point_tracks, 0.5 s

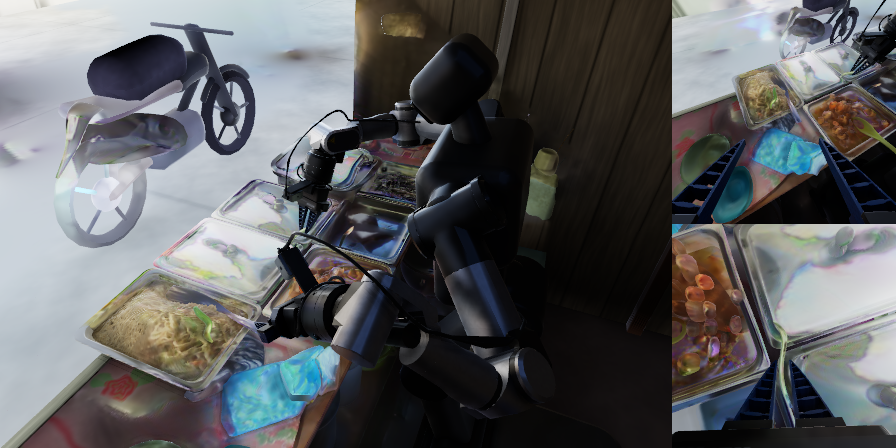R -94 13 1392, -25 92 31, -75 -38 54, 17. L -100 165 869, -55 12 82, 76 -35 56, 101. Camera 926, 0 -82 -58
0: (313.9, 190.6, 1.355)
1: (309.0, 230.9, 1.382)
2: (300.2, 226.1, 1.402)
10: (315.7, 315.4, 0.770)
11: (307.9, 298.4, 0.903)
12: (254.6, 327.8, 0.835)

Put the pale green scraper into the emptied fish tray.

0: (341.0, 184.5, 1.392)
1: (335.2, 223.2, 1.422)
2: (329.8, 221.1, 1.431)
